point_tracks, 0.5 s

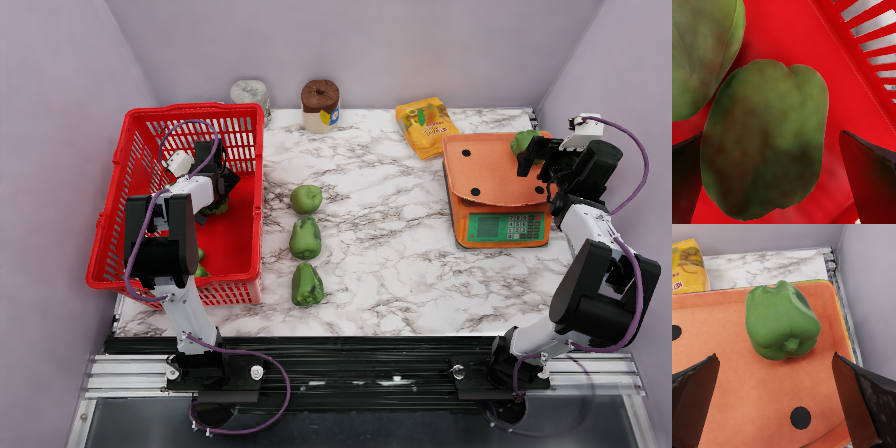R 479 -159 958, 5 -70 71, 100 6 -2, 95. L -322 -65 1094, -40 -3 92, 57 -79 22, 102. Camera 959, 0 -49 -87
0: (561.8, 188.2, 0.872)
1: (519.1, 153.7, 0.959)
2: (569.4, 156.4, 0.957)
10: (219.8, 198.1, 0.984)
11: (228.0, 181.4, 1.108)
12: (198.4, 217.4, 1.081)

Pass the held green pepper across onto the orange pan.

0: (562.5, 186.6, 0.872)
1: (519.7, 152.0, 0.958)
2: (570.6, 154.5, 0.956)
10: (218.8, 198.6, 0.987)
11: (224.6, 181.6, 1.109)
12: (195.6, 218.0, 1.080)
